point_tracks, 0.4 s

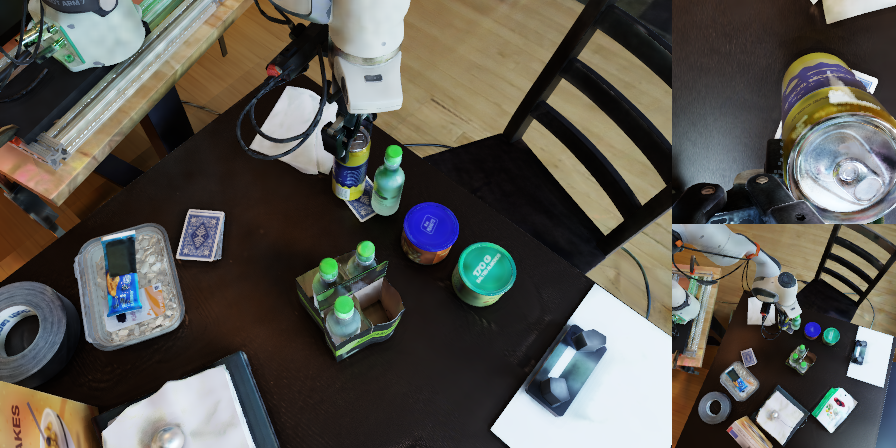R 27 -125 776, -4 47 88, 59 -70 40, 58. Camera 774, 0 -46 -89
0: (359.3, 89.0, 0.670)
1: (338.4, 160.1, 0.761)
2: (367.4, 128.0, 0.792)

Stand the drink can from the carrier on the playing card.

0: (357.1, 92.7, 0.675)
1: (346.7, 154.1, 0.775)
2: (361.2, 137.8, 0.789)
